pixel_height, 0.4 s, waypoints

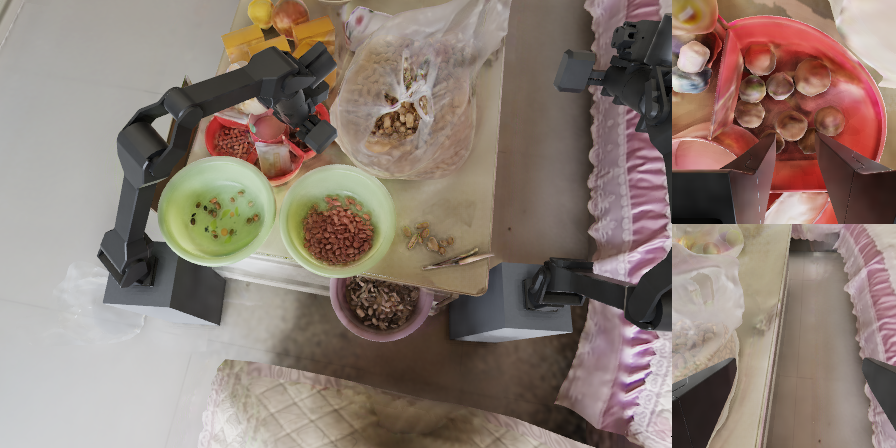R 463 638 495, 6 62 78, 100 1 -8, 86. L -64 875 500, 11 99 11, 72 0 -69, 28. Camera 1386, 1 95 30, 100 -1 0

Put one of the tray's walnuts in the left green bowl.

R599064748500500500500 L304134486498500501501
